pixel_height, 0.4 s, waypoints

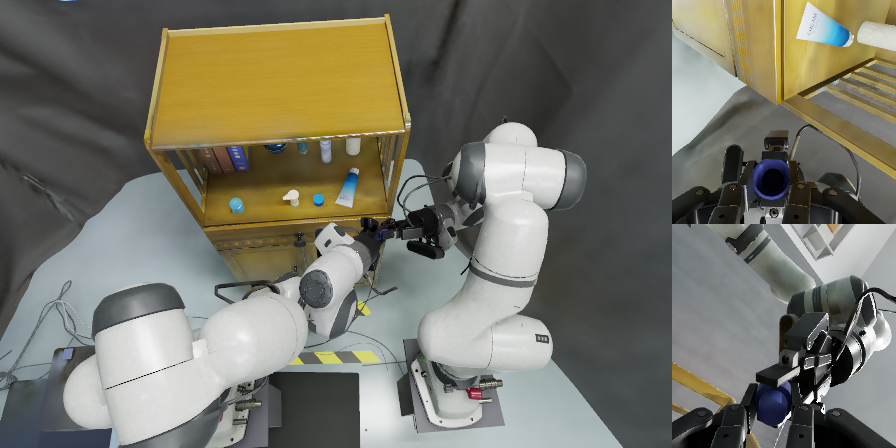R 102 938 451, -84 -37 -41, 54 -64 -54, 31. L 95 935 447, 40 65 64, -7 -68 73, 31. Camera 1081, -1 89 46, 100 2 0

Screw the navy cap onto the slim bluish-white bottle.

R381234144500500500470 L379235147500500500525
